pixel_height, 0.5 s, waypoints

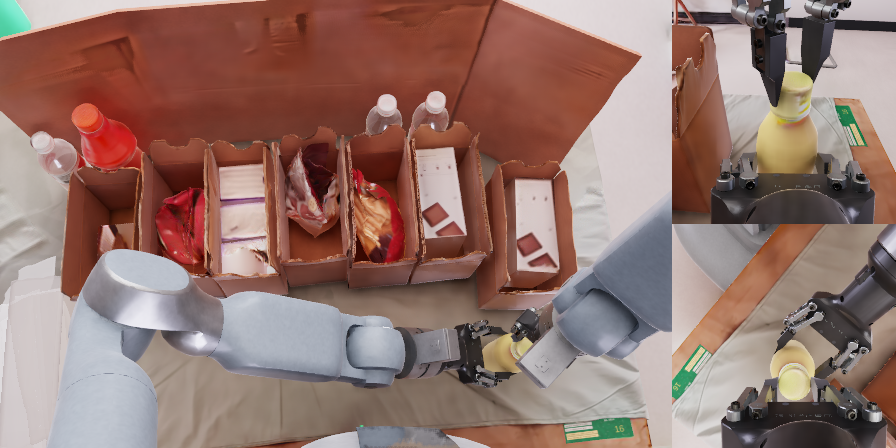R 293 988 119, 0 100 -1, -70 1 72, 35. L 292 1077 120, 82 57 6, 7 0 -100, 61. Camera 1172, 0 95 31, 100 0 0

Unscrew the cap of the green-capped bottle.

R526348186501459500465 L510354095500500500459
